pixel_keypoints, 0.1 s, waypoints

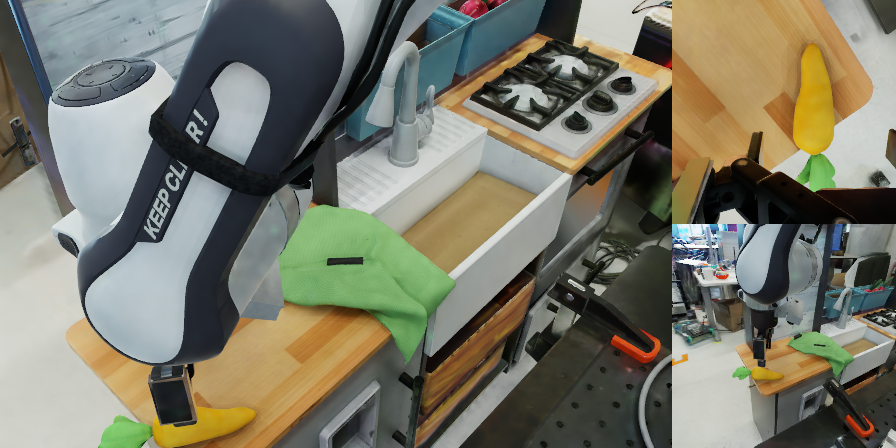R -148 158 669, 1 74 68, 17 66 -73, 85. Camera 664, 0 -73 -69

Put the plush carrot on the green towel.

R324627517345677515346808520
